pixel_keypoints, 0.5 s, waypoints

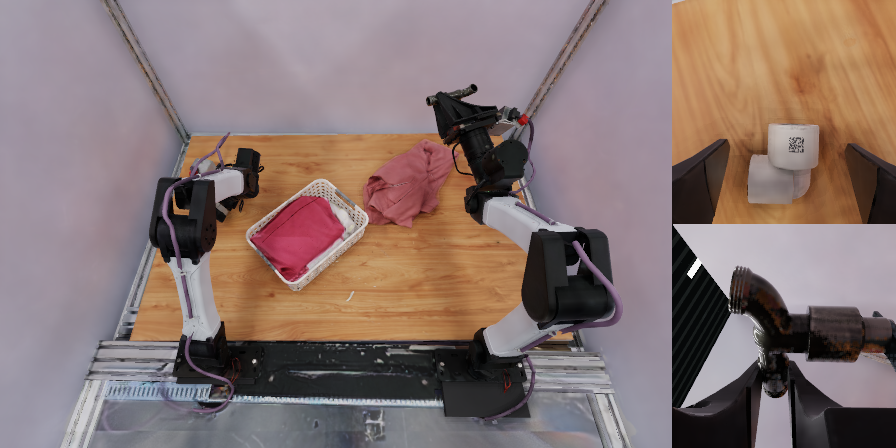R 222 -261 695, -33 -94 9, -10 13 99, 19. L -357 -66 999, -80 5 60, 30 -83 47, 88. Camera 855, -2 -51 -86

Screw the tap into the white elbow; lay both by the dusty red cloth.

R626393500607312514603319487 L409469521390463510379488528
